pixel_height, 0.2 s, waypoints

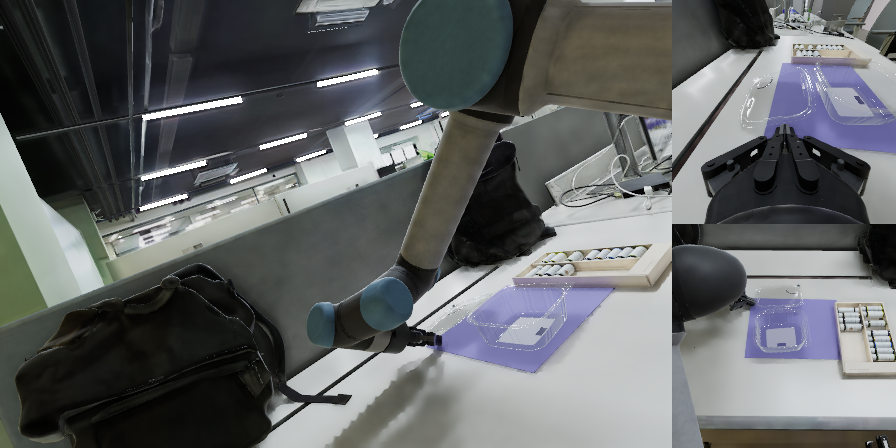R 87 354 763, 66 57 48, 59 0 -81, 1. Camera 381, -2 5 100, 93 37 0

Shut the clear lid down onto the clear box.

R433332042500500500499
